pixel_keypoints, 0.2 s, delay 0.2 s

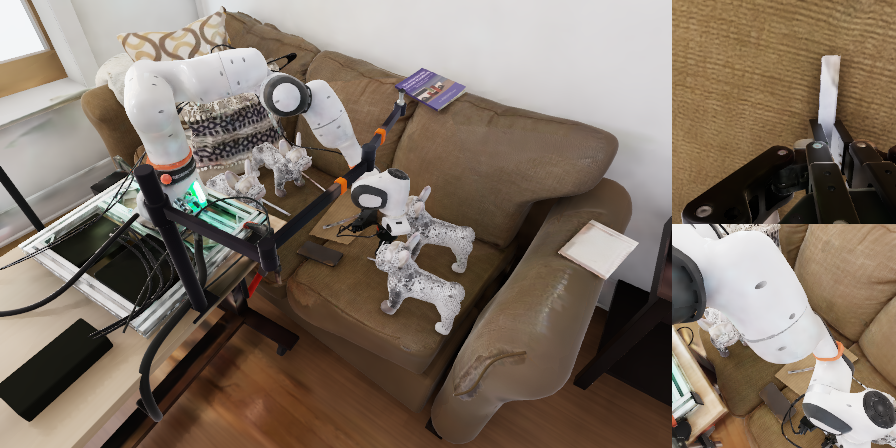R 160 133 1417, -9 83 55, 44 -47 77, 11. Camera 1138, 0 -70 -71

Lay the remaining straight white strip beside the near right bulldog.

R551515498543561496547551503
